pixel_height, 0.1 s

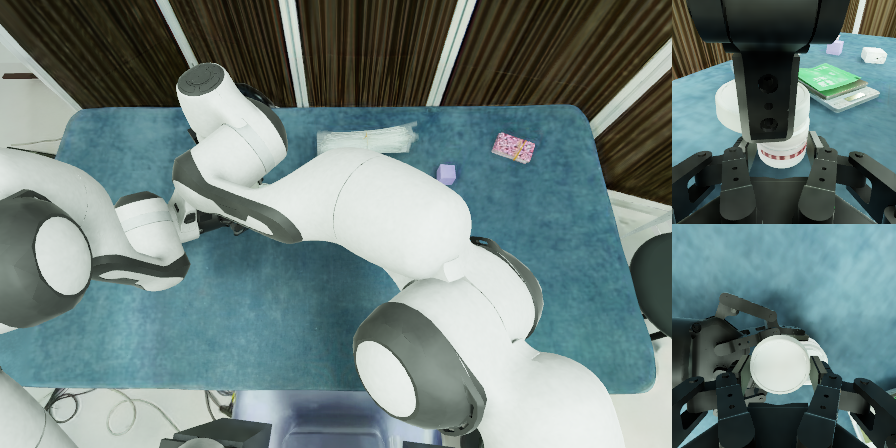R -214 745 396, -4 100 1, 80 3 60, 52. L -199 811 393, 82 35 45, 49 -1 -87, 45. Camera 847, -2 93 38, 100 2 0

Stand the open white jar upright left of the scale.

R253185108499496495460 L256200039501500499460
